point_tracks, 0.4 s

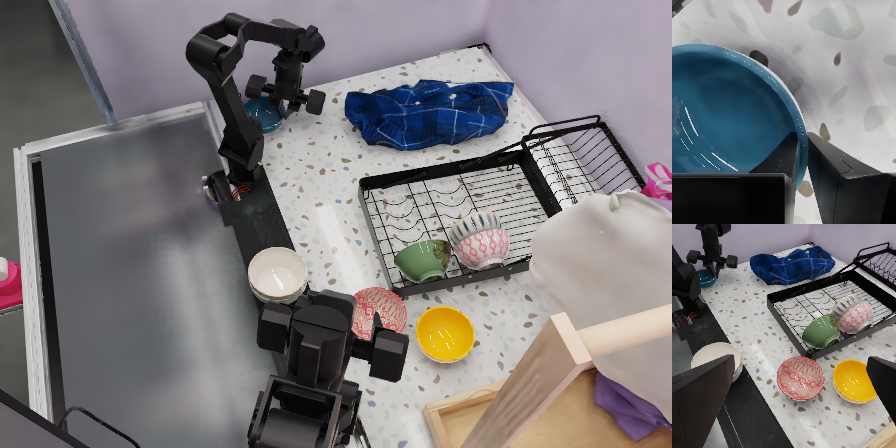R 10 120 774, 23 -40 89, 97 21 -15, 83. L -131 -272 1421, -15 52 84, 97 24 3, 4. Camera 1065, 0 -56 -83
0: (321.6, 367.4, 0.667)
1: (307.2, 303.3, 0.782)
2: (380.5, 321.1, 0.766)
10: (287.5, 80.0, 1.320)
11: (288.2, 116.4, 1.421)
12: (278.9, 114.0, 1.420)

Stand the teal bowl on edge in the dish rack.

0: (321.6, 367.4, 0.668)
1: (307.2, 303.3, 0.782)
2: (380.5, 321.1, 0.766)
10: (285.9, 68.8, 1.292)
11: (286.1, 106.7, 1.393)
12: (278.1, 104.7, 1.392)
